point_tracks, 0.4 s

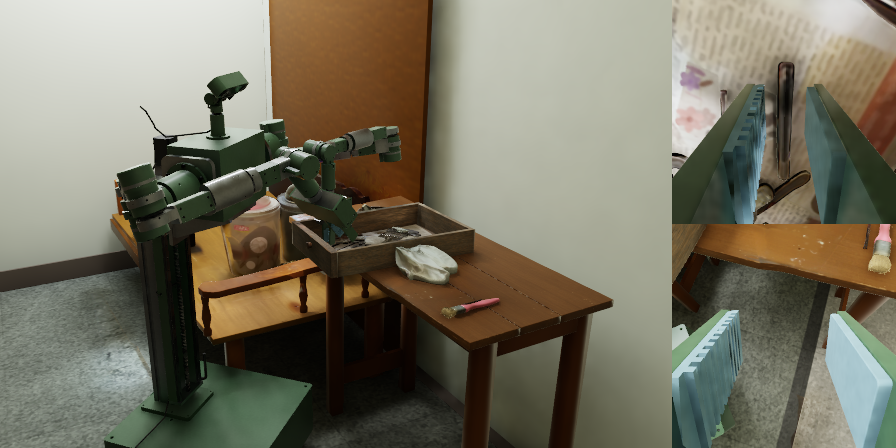R 24 22 1600, 47 57 68, 69 25 -68, 39. L -23 50 2096, 0 94 34, -76 -22 61, 18. Camera 804, 0 -94 -34
0: (321.8, 203.8, 1.519)
1: (337.5, 229.9, 1.620)
2: (354.2, 236.0, 1.580)
10: (328.6, 203.7, 2.055)
11: (324.4, 238.2, 2.107)
12: (333.4, 241.0, 2.084)

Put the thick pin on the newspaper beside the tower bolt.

0: (321.9, 203.8, 1.519)
1: (337.6, 229.9, 1.620)
2: (354.2, 236.0, 1.580)
10: (329.7, 208.6, 2.059)
11: (325.4, 242.6, 2.113)
12: (334.3, 245.6, 2.090)
